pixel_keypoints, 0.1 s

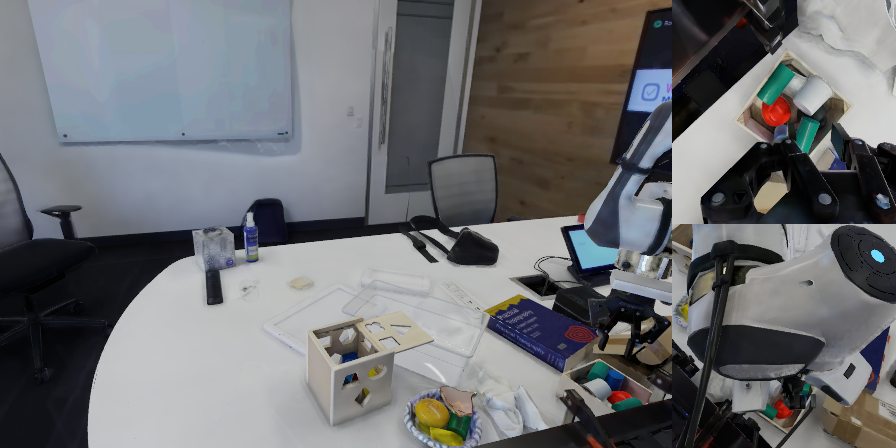R 583 260 808, -14 97 21, -88 -22 43, 41. Camera 661, 3 -94 -35

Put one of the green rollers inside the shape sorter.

R795605521793689524762675519
